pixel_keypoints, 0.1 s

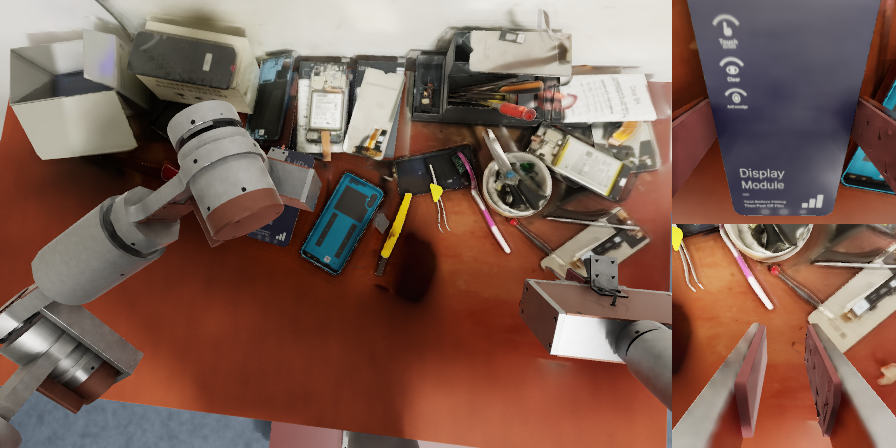R 292 70 491, 11 -23 97, 99 9 -9, 20. L -93 -50 632, 8 11 99, 96 27 -10, 74. Camera 661, -8 -12 -99

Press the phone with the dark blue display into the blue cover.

R779648500709579500737583500 L434427489476464492429443490
